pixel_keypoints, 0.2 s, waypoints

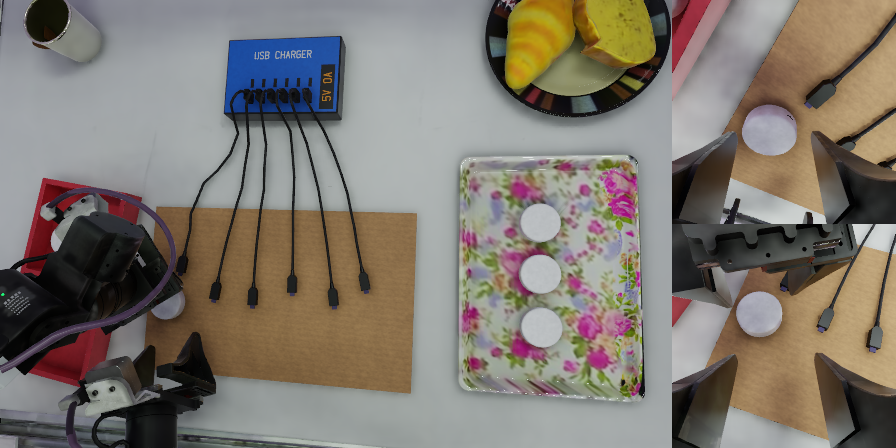R -222 163 679, -16 -84 52, 94 -29 -17, 65. L -253 93 714, -1 -12 99, 86 -51 -5, 60. Camera 705, -19 -11 -98

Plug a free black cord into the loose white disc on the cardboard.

R324800517303668516362651512 L280606489359568480304571495
